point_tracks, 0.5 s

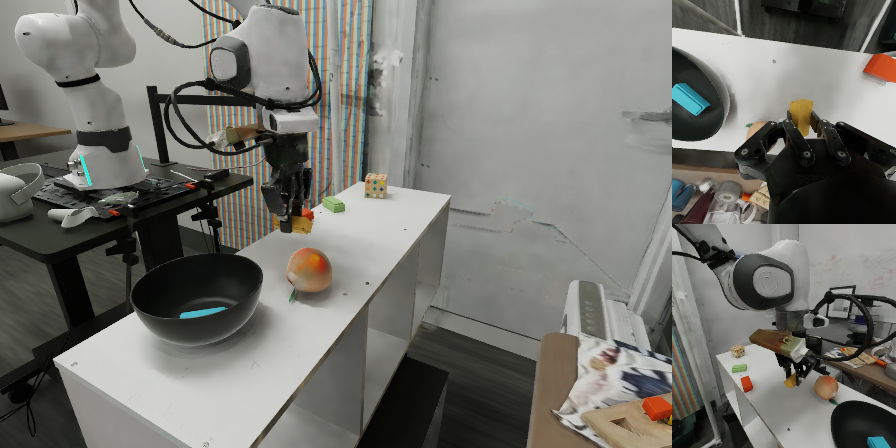R -82 -2 680, 1 93 37, 40 -35 85, 37. Camera 339, 1 -92 -39
0: (287.3, 157.8, 0.636)
1: (283.4, 228.2, 0.656)
2: (298.7, 217.6, 0.704)

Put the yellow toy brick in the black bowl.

0: (213.6, 150.9, 0.508)
1: (218.3, 232.9, 0.547)
2: (228.7, 228.4, 0.563)
